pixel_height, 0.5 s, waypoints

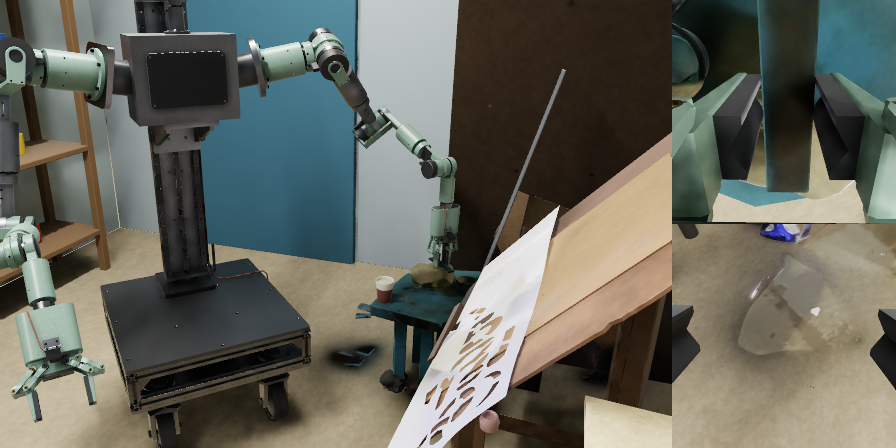R -470 662 856, 37 67 -64, -88 3 -48, 75. L 355 800 1826, -1 100 1, -92 0 -39, 25. Base. Camera 920, 0 34 94, 100 0 0

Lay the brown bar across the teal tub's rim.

R066413258 L466266083500514499475 B500500500
